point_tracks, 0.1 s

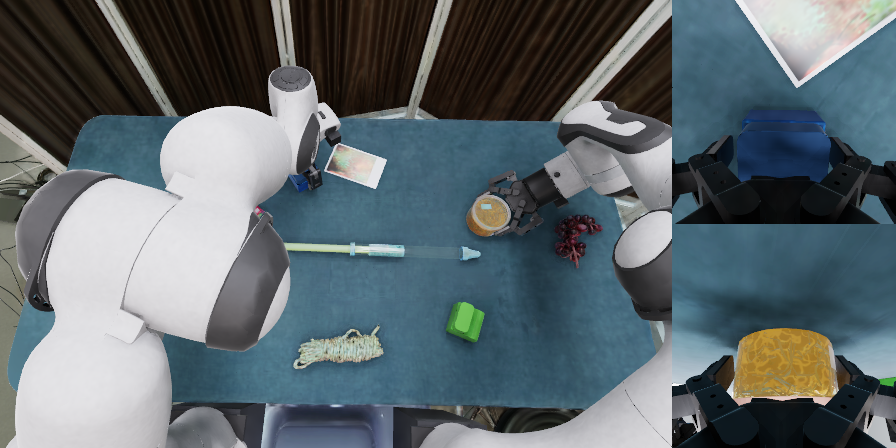R 363 -19 915, -72 47 50, 34 88 -34, 85. L -81 -128 949, -1 36 93, 53 79 -30, 85. Camera 864, 1 -36 -93
0: (538.0, 190.0, 0.855)
1: (478.1, 197.3, 0.933)
2: (498.9, 235.6, 0.897)
10: (299.8, 145.6, 0.837)
11: (314.2, 188.4, 0.933)
12: (292.8, 156.5, 0.964)

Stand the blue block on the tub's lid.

10: (299.2, 145.9, 0.833)
11: (313.7, 189.0, 0.929)
12: (292.3, 157.0, 0.961)
